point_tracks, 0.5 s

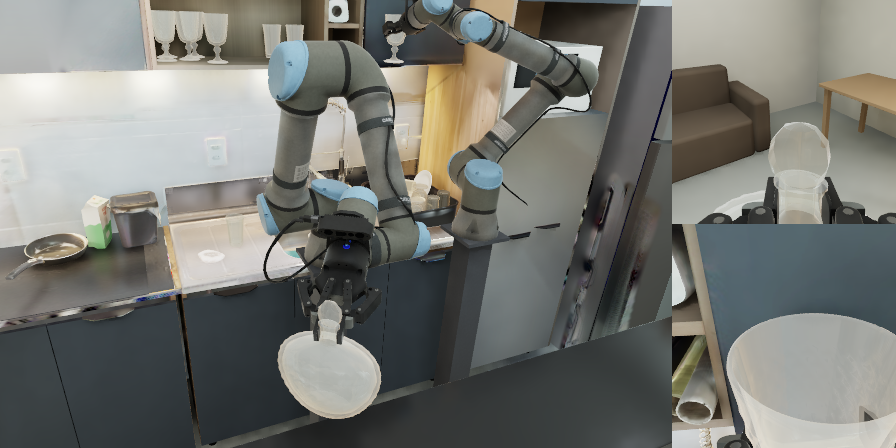R 206 -663 1689, -29 -7 95, 95 -11 28, 64. L -10 158 705, -19 63 -75, -98 -10 16, 29. Camera 888, 3 -91 -42
0: (410.0, 22.8, 1.574)
1: (383.8, 34.0, 1.677)
2: (405.9, 34.1, 1.701)
10: (343.5, 274.1, 0.796)
11: (312.4, 330.0, 0.709)
12: (345.6, 334.7, 0.701)

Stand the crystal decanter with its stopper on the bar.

0: (410.0, 22.8, 1.574)
1: (389.1, 34.0, 1.682)
2: (400.6, 34.0, 1.695)
10: (365.0, 334.9, 0.800)
11: (349.5, 400.0, 0.710)
12: (363.0, 401.8, 0.708)
